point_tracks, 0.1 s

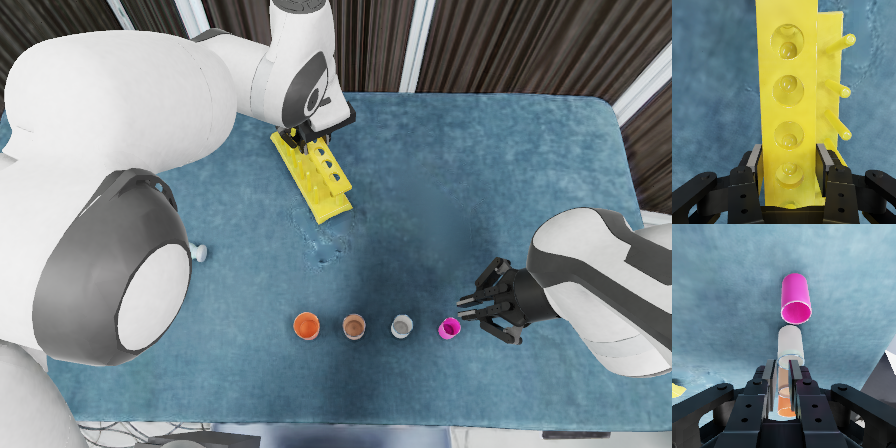R 212 134 710, -54 32 78, -1 92 -39, 11. L -42 -160 871, 2 39 92, -88 43 -17, 37. Camera 849, -2 -39 -92
0: (537.5, 293.0, 0.616)
1: (469.0, 298.6, 0.716)
2: (471.2, 318.2, 0.704)
10: (310.3, 102.4, 0.761)
11: (301.4, 147.8, 0.867)
12: (327.5, 136.0, 0.876)

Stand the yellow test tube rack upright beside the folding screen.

0: (569.7, 288.0, 0.604)
1: (494.1, 294.4, 0.701)
2: (496.7, 314.2, 0.689)
10: (317.2, 98.1, 0.736)
11: (316.2, 141.9, 0.845)
12: (325.1, 136.8, 0.849)
